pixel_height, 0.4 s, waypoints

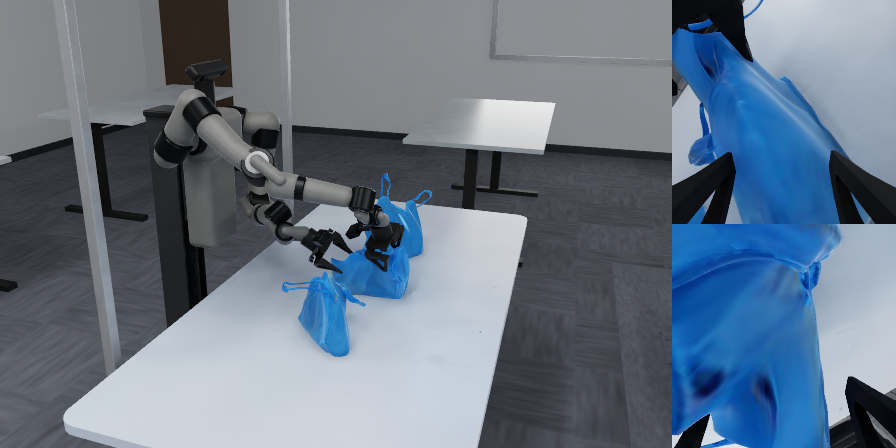R 152 705 1658, 27 90 33, 44 -42 79, 84. L 25 725 1673, 83 51 -24, -55 65 -52, 59. Camera 820, 0 34 94, 100 0 0

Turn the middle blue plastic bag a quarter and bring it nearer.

R389260112497502501503 L345262095500500500502
